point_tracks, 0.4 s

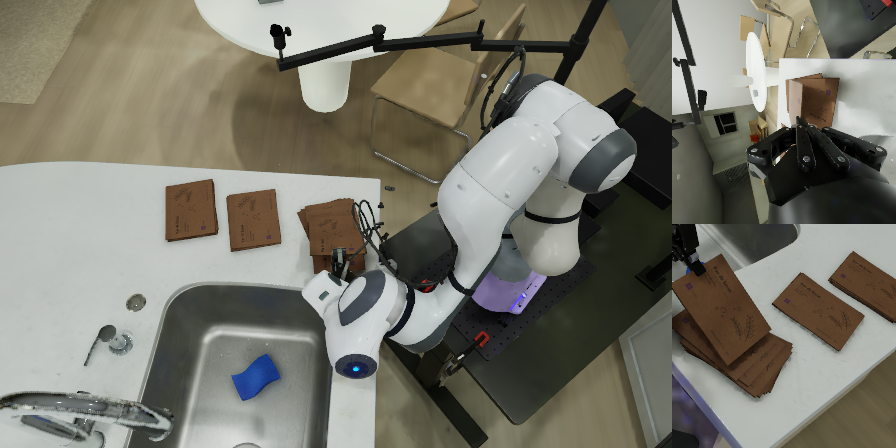R 2 70 1063, -9 -48 87, 2 88 48, 2. Camera 1039, 1 -55 -84
0: (342.3, 286.7, 0.958)
1: (336.8, 250.9, 1.058)
2: (337.0, 259.1, 1.068)

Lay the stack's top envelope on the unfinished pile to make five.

0: (347.9, 273.6, 0.939)
1: (342.5, 240.1, 1.041)
2: (342.7, 248.0, 1.050)
